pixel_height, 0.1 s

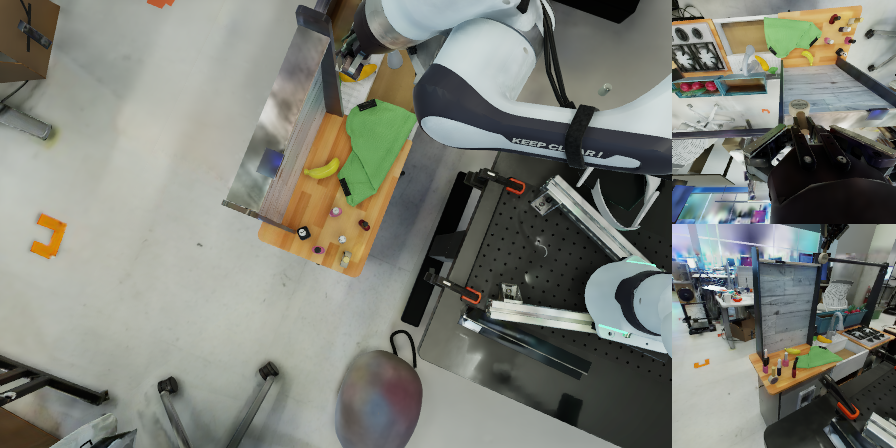R 19 725 311, -34 93 14, -42 -1 -91, 16. Camera 1259, 0 100 5, 100 0 0

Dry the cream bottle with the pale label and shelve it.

R332032564500497499484
